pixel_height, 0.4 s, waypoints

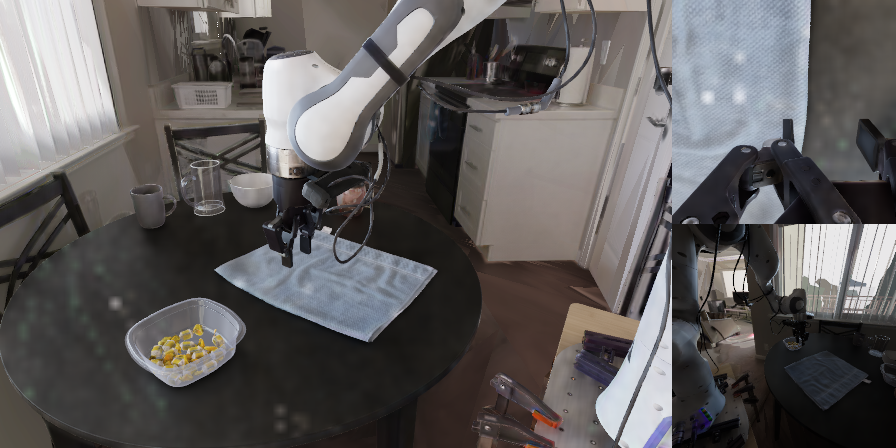R -70 368 684, -1 100 10, -56 8 -83, 51. Camera 514, 0 41 91, 100 0 0

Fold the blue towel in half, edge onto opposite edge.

R278286049489504499501
